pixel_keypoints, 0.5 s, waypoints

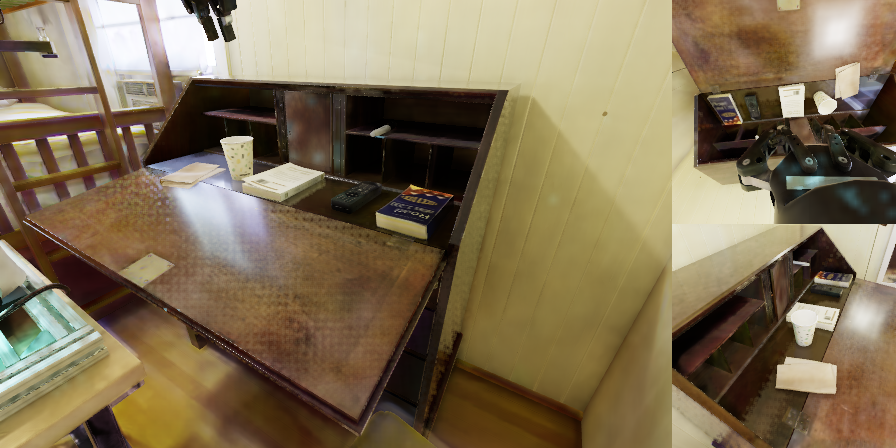R -209 -343 573, 16 71 68, -80 -32 51, 45. Camera 307, 0 -89 -46

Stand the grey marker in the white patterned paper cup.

R461220642499297659477295645
